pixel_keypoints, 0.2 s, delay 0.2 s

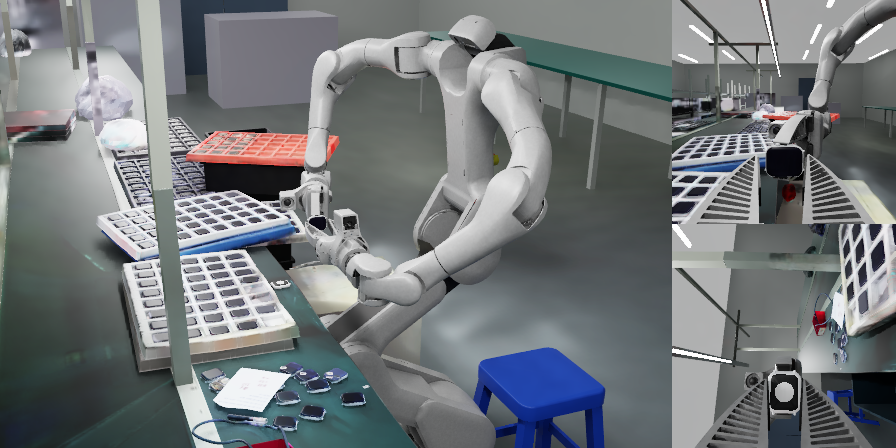R -50 -5 1925, 3 33 -94, 0 94 33, 35. L -39 5 1890, -35 -32 88, 94 -12 33, 49. Camera 861, 0 -94 -34

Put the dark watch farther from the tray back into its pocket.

R480474500480483501480511499 L500526505498499506468504505
